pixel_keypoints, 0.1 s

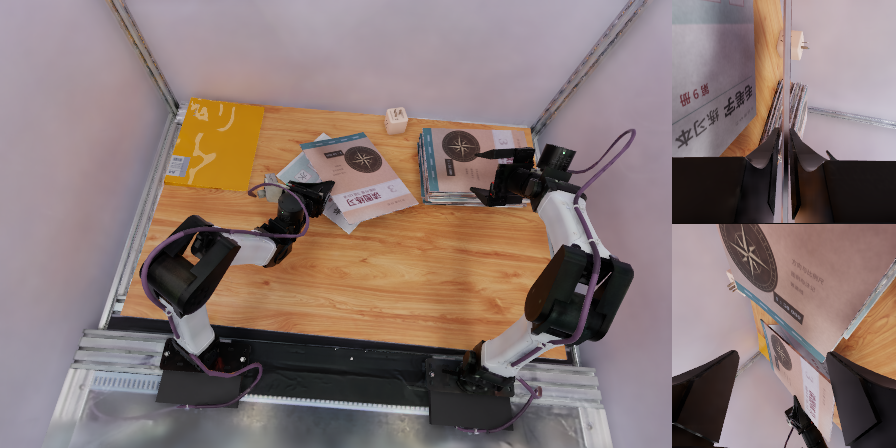R 361 -131 905, -23 -36 90, -1 93 37, 83. L -21 -99 927, 31 -71 64, 16 -62 -77, 5. Camera 921, 2 -41 -91

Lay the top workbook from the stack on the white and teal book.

R676447522649407537645472519 L478489505485430501485438496
